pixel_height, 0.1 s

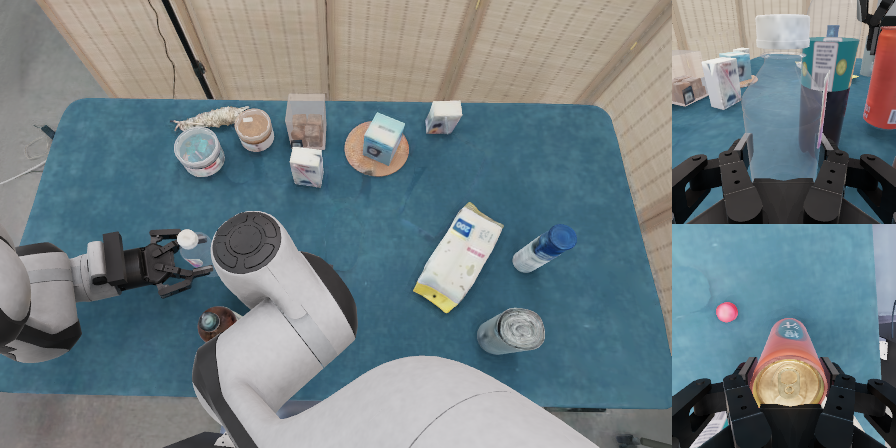R -101 694 121, -3 100 -2, -22 -2 -97, 54. L -280 763 234, 92 25 29, 30 0 -95, 55. Camera 840, -1 93 36, 100 1 0

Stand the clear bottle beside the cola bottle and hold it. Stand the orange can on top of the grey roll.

R286301192502500498460 L203255072500500501460
